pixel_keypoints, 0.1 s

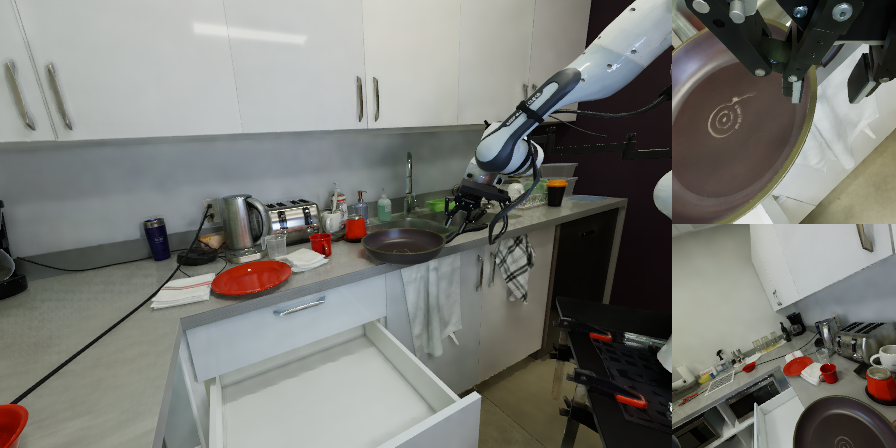R 406 9 916, -24 87 43, 92 34 -17, 41. Camera 380, -8 -97 -24

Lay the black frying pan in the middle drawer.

R630456531608499525622507526
